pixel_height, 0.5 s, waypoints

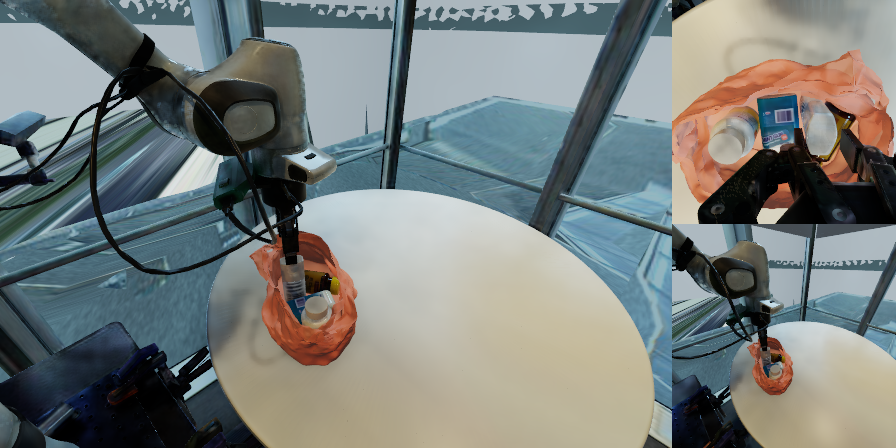R -88 363 472, 0 100 0, -22 0 98, 39. Camera 505, 0 54 84, 100 0 0

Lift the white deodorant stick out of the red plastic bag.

R291259125500500499497
